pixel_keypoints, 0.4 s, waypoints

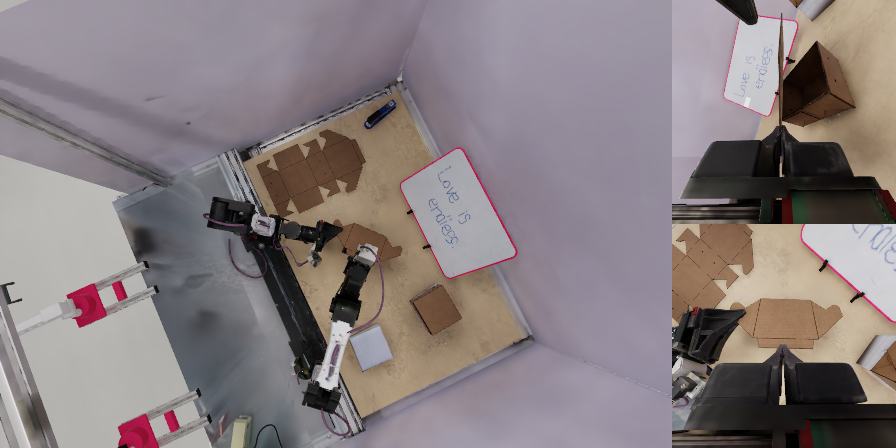R 82 116 1288, 27 -65 71, 93 37 -2, 0. L 13 28 1381, 98 17 13, -21 56 80, 2. Camera 1490, 0 -9 -100

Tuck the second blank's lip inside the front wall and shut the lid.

R516590518522548517527553517 L472503501503513498504510504
